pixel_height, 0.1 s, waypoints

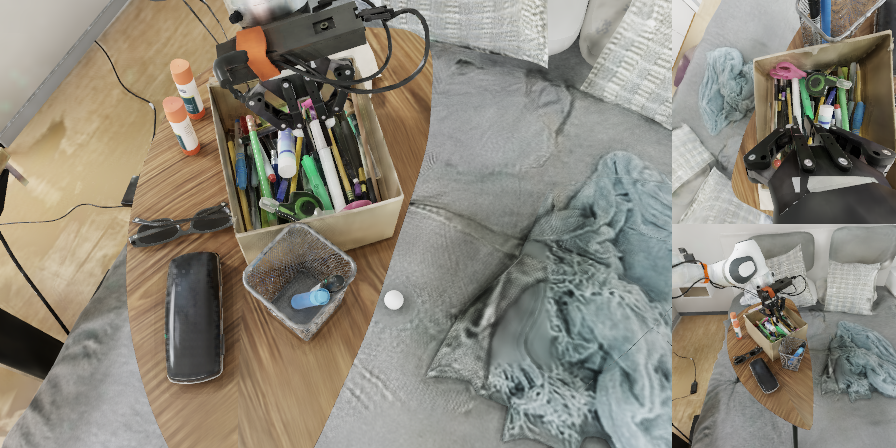R -23 554 401, 26 91 -32, -95 20 -22, 18. Camera 648, 0 89 45, 100 0 0

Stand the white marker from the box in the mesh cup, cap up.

R321147082500501499499
